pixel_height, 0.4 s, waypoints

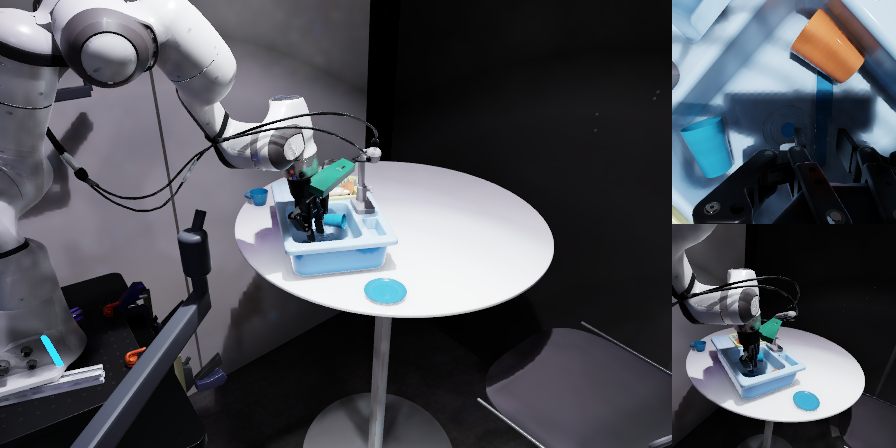R -48 597 1052, 17 98 4, -55 13 -82, 34. Camera 673, 0 48 88, 100 0 0

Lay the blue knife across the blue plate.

R316241055495498520499
